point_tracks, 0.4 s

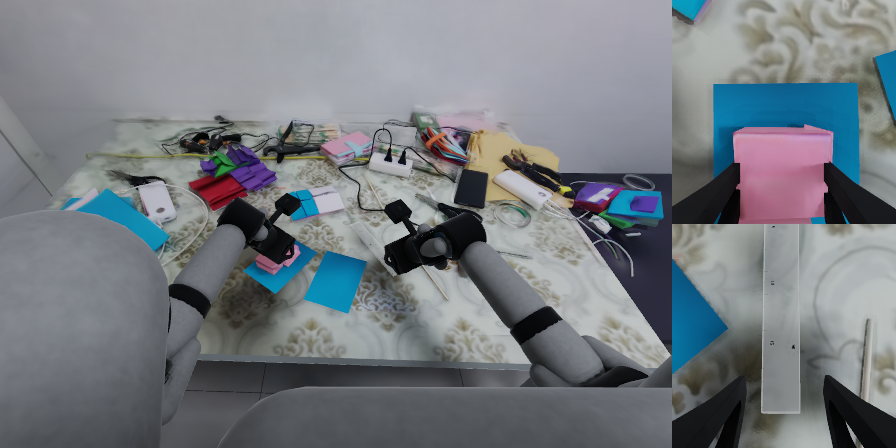R 139 74 766, -29 24 93, 86 -36 36, 49. L -126 61 793, 28 35 90, 80 43 -41, 45. Base. Camera 643, 1 -70 -72
0: (424.4, 246.9, 0.655)
1: (384.4, 262.0, 0.754)
2: (408.0, 250.2, 0.779)
10: (258.7, 233.4, 0.686)
11: (293.4, 255.9, 0.780)
12: (273.2, 243.3, 0.807)
base: (0.000, 0.000, 0.000)

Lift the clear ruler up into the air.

0: (421.5, 250.9, 0.661)
1: (381.5, 265.2, 0.759)
2: (405.7, 253.4, 0.785)
10: (258.7, 233.5, 0.685)
11: (298.1, 258.9, 0.773)
12: (268.8, 240.7, 0.813)
